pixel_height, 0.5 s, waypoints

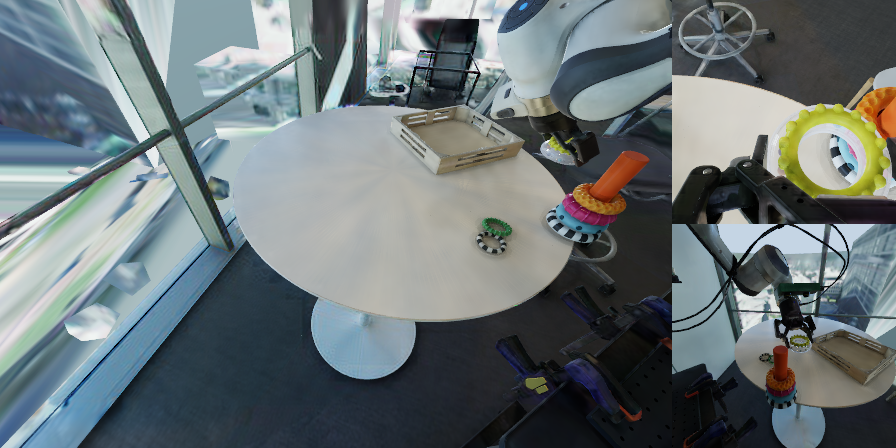R 496 305 510, 69 71 12, 17 0 -98, 83. Camera 461, 0 72 69, 100 -1 0

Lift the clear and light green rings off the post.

R529178064500494499459
